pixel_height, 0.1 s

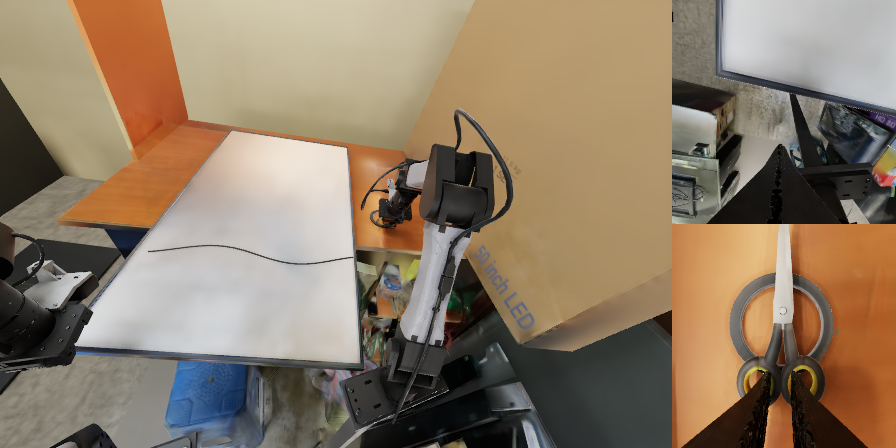R 261 534 640, 2 93 37, 100 -1 -2, 18. L -333 452 144, 0 100 6, 98 -1 20, 0. Camera 566, 10 66 74, 99 -16 0

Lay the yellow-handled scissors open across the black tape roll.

R386223022502498500486 L067356113
